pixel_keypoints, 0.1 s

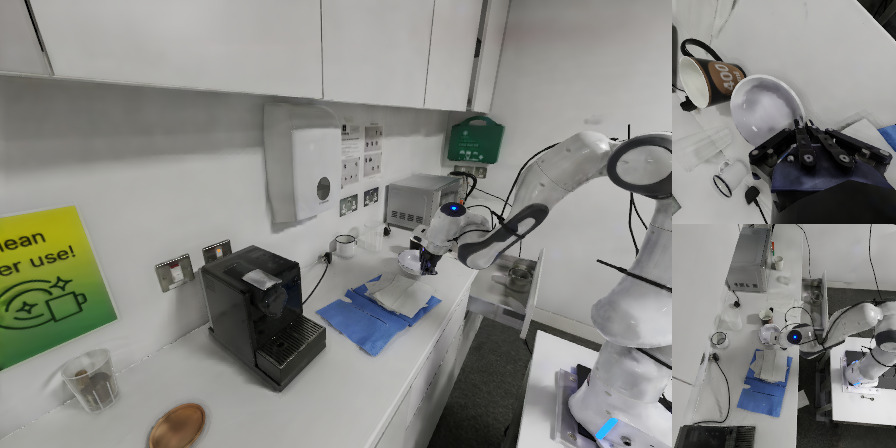R 340 188 1046, -4 69 73, 10 73 -68, 6. Camera 590, -1 -93 -36

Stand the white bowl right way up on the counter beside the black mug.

R596544496584562506589581485
